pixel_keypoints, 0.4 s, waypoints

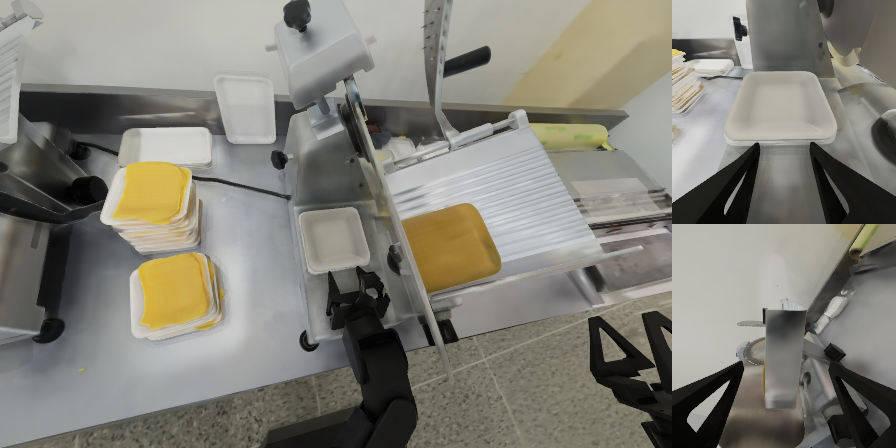R 373 130 319, -19 -87 45, 30 38 87, 99. L 18 101 491, -28 -64 72, 96 -12 27, 57. Camera 580, 18 -47 -86

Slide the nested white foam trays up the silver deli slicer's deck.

R860825502825648499757651500 L530659498527569500487579497
